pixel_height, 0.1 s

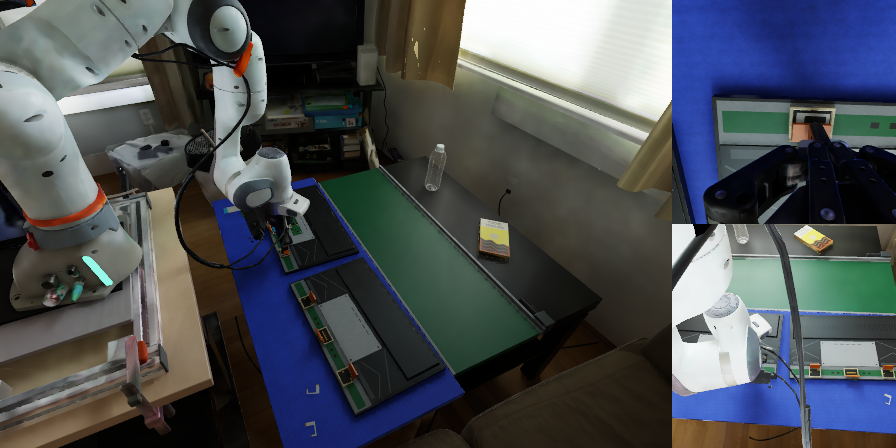R -165 800 806, 0 100 1, -40 -1 92, 0. Camera 856, 0 66 75, 100 0 0

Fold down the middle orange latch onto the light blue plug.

R277237087498503500500
